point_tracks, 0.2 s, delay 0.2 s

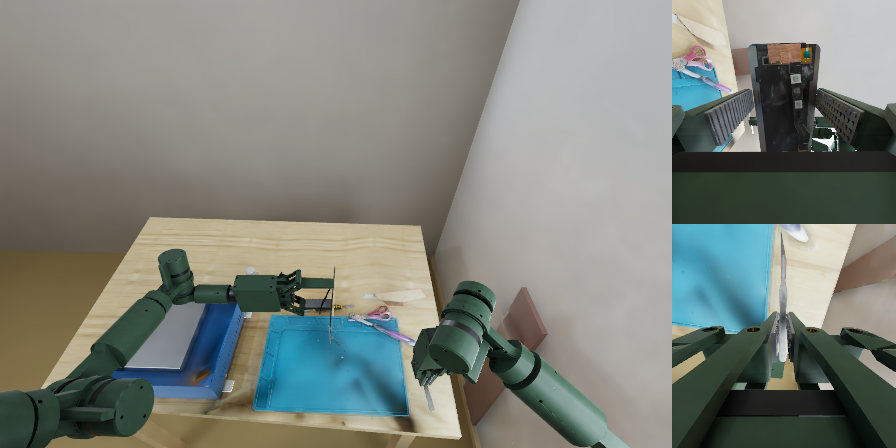R 199 344 713, -1 69 73, 99 -8 8, 8. L -9 161 733, 100 0 0, 0 -71 -71, 74. Base. Camera 829, 0 -71 -71
0: (437.9, 357.6, 0.626)
1: (419.0, 379.0, 0.712)
2: (431.2, 377.6, 0.715)
10: (279.7, 294.1, 0.733)
11: (331.8, 282.3, 0.700)
12: (332.2, 305.1, 0.766)
base: (0.000, 0.000, 0.000)

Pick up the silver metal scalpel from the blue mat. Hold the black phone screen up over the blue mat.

0: (449.6, 369.6, 0.660)
1: (431.7, 389.5, 0.745)
2: (442.3, 389.7, 0.745)
10: (279.6, 294.0, 0.733)
11: (331.8, 282.7, 0.700)
12: (332.2, 304.7, 0.765)
